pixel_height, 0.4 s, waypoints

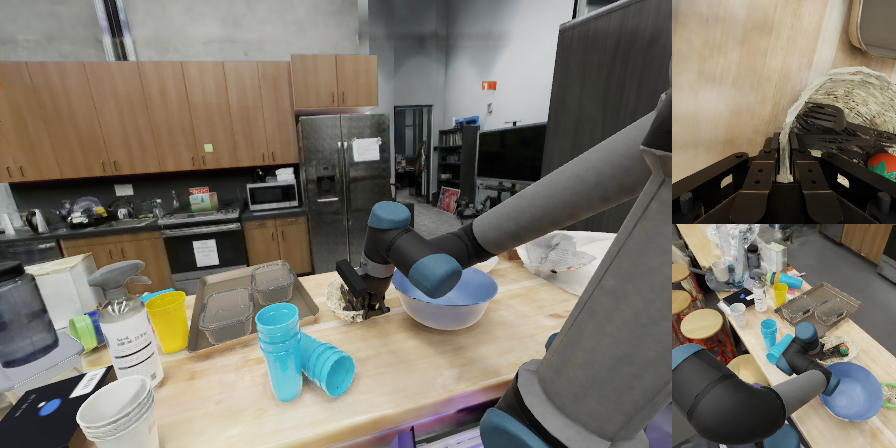R 46 386 594, -17 93 33, -42 -37 83, 7. Camera 435, -2 25 97, 100 7 0

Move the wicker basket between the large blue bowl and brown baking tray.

R367308060499500500526
